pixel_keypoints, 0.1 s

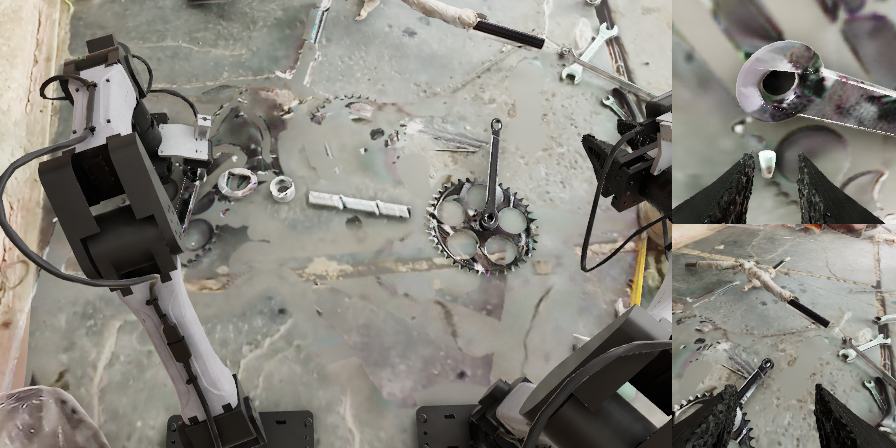R 340 -110 735, -39 -65 65, 91 -40 14, 50. L -280 -84 940, 2 39 92, 8 92 -39, 30. Camera 865, -2 -35 -94

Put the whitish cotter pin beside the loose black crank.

R842457500743386499793353500 L292342438319433443321386447
